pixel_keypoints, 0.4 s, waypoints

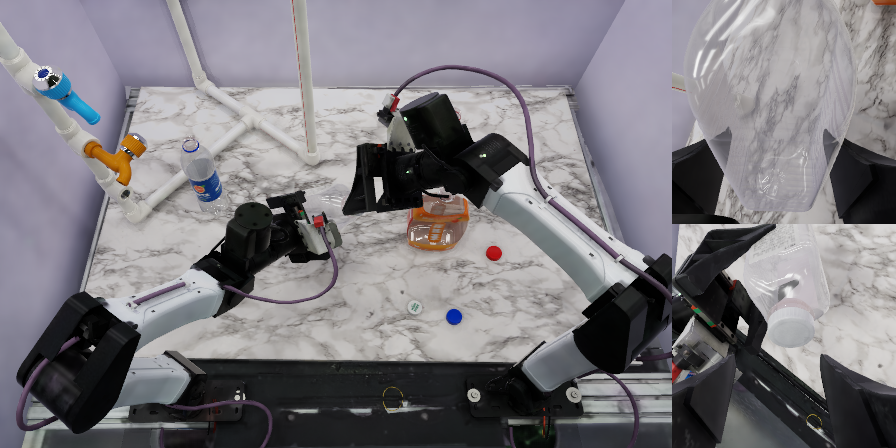R 48 -32 828, -65 8 75, 75 -7 66, 70. L -49 -18 943, 67 -44 60, 38 89 23, 77. Camera 957, 0 -49 -87

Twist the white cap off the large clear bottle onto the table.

R575460541501475534539470536 L427531500480507497468467506
